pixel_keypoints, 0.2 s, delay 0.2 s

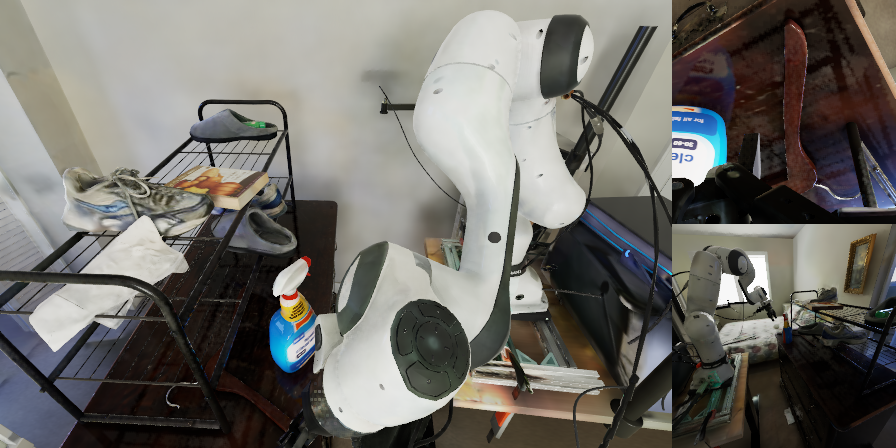R -50 295 487, -36 59 72, -55 49 -67, 88. Camera 682, 0 -81 -59

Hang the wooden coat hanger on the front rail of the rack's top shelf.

R494759523489740518446832520
